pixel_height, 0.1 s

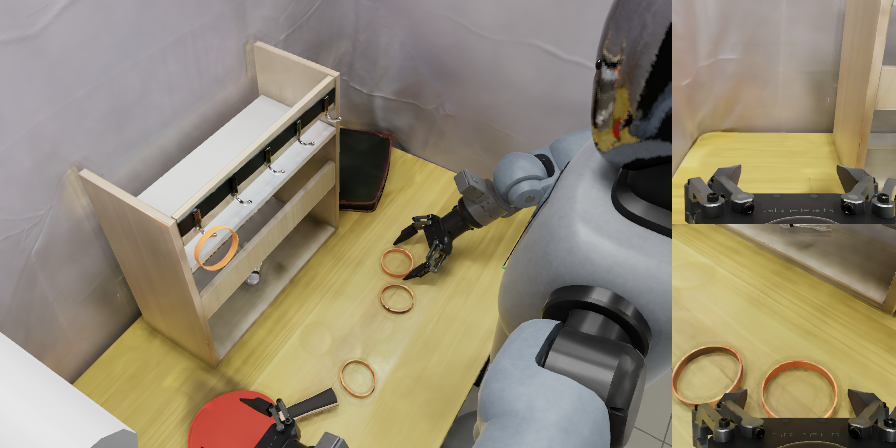R 131 993 762, -70 71 -10, -15 0 99, 89. L -162 854 359, -79 35 51, 54 0 84, 85. Camera 1006, 0 75 66, 100 0 0

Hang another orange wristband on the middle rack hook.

R399261013500500500462 L224424152500500500501
